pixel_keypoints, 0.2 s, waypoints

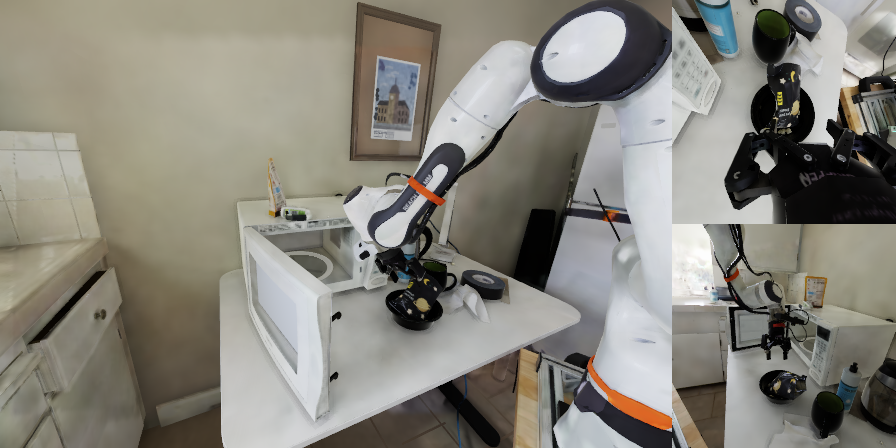R 226 183 794, 53 75 39, 63 -4 -78, 88. Camera 544, 3 -96 -29

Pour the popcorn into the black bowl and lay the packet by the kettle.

R555548526557584524587591529
